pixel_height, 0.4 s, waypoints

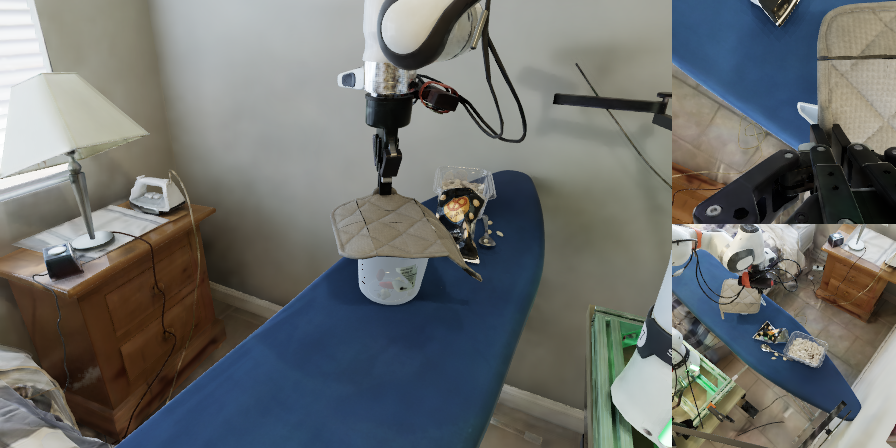R 84 286 756, -1 100 0, 9 0 -100, 9. Camera 432, -1 43 90, 100 1 0

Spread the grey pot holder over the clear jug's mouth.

R386188145499500499491
